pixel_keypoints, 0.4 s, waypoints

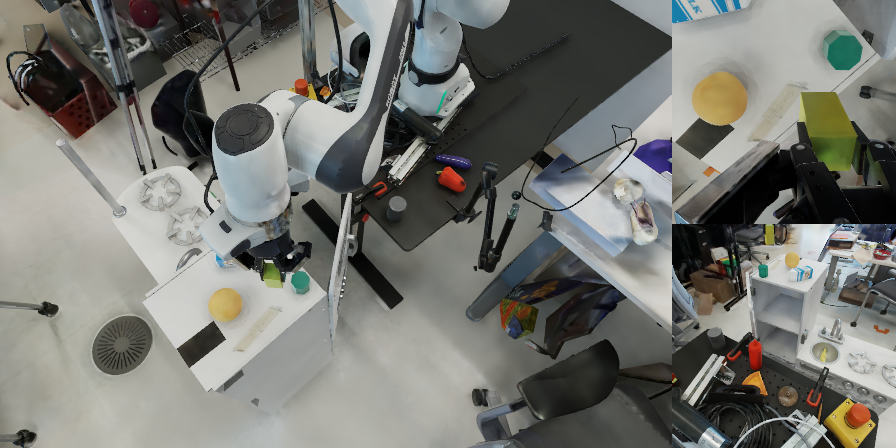R -110 87 762, -2 56 83, 100 5 -1, 30. Camera 1535, 0 -45 -89

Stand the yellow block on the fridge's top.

R377622527381664520391670516
